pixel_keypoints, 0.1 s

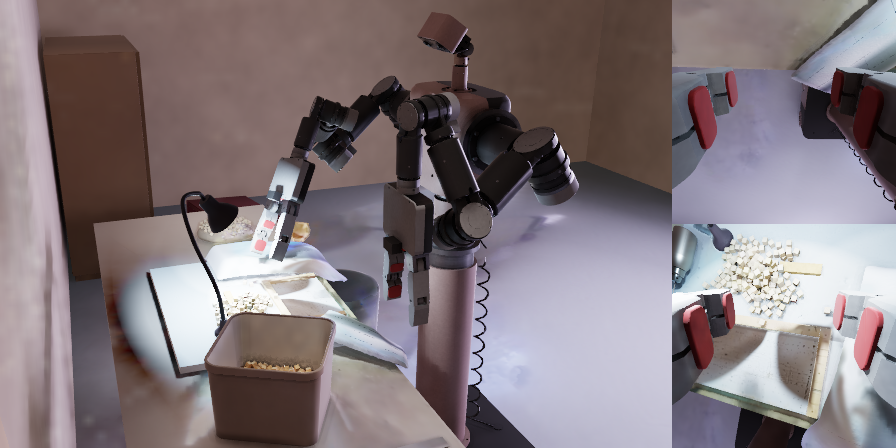R -185 78 1937, -32 95 -6, -47 -10 88, 106. L 146 178 1551, 1 93 37, -34 -35 87, 104. Camera 851, 0 -94 -34

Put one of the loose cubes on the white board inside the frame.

R444488497439556494420548493 L570548502555605503582645500
